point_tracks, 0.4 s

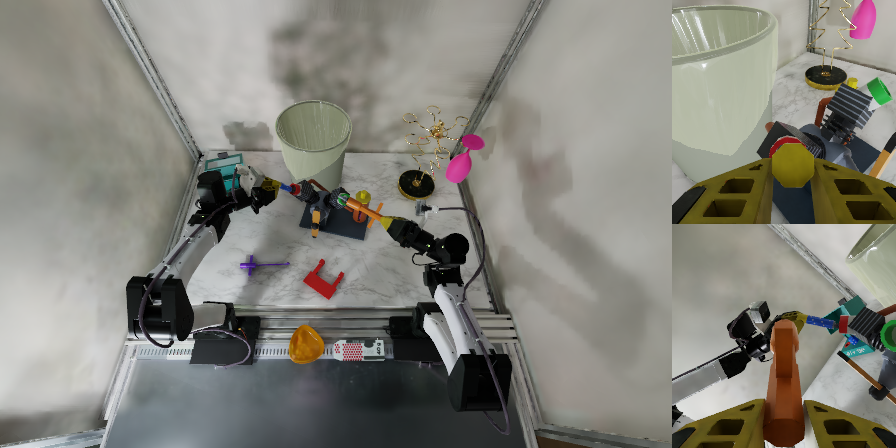R 128 -11 761, -87 -49 11, 20 -14 97, 18. L -184 -116 848, 78 -41 47, 60 71 -38, 18. Camera 952, 2 -51 -86
0: (423.4, 242.0, 0.748)
1: (383.3, 220.9, 0.742)
2: (383.7, 219.1, 0.779)
10: (237.3, 200.1, 0.791)
11: (278.3, 189.6, 0.840)
12: (271.8, 181.4, 0.855)

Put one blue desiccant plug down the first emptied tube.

0: (423.4, 242.0, 0.748)
1: (383.4, 220.4, 0.751)
2: (383.6, 219.5, 0.770)
10: (240.3, 200.1, 0.801)
11: (279.1, 187.8, 0.854)
12: (275.7, 183.6, 0.862)
